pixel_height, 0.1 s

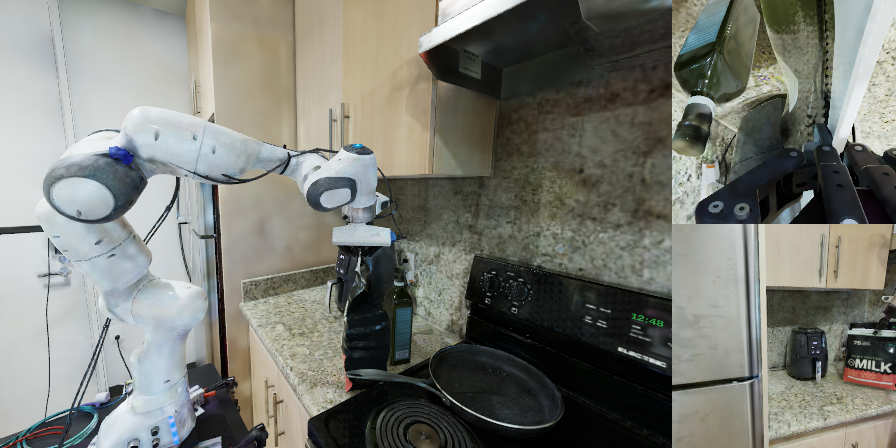R 71 224 785, 7 88 47, -99 0 14, 5. Camera 558, 0 14 99, 100 0 0

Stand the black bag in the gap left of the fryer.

R360255353503501499495
